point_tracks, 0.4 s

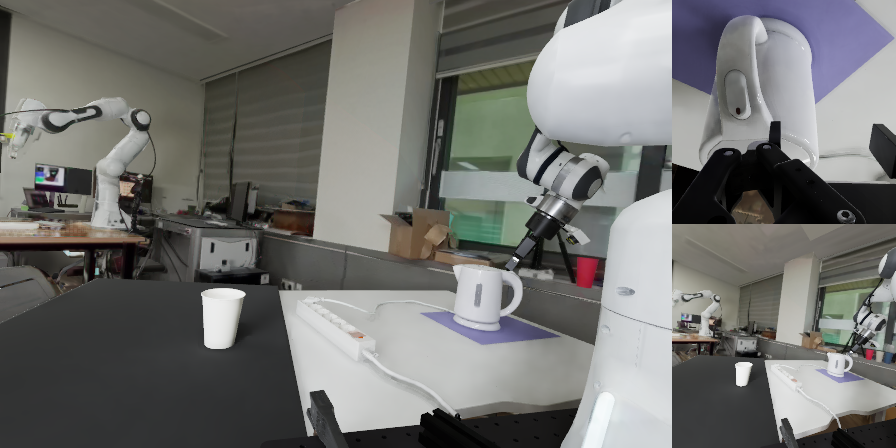R 498 121 947, -49 83 27, -52 -3 -86, 68. Camera 311, 10 -99 -4
0: (538.2, 231.9, 0.914)
1: (511.5, 265.1, 0.985)
2: (509.4, 267.7, 0.909)

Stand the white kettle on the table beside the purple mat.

0: (547.8, 231.3, 0.947)
1: (517.8, 262.3, 1.016)
2: (520.2, 265.1, 0.936)
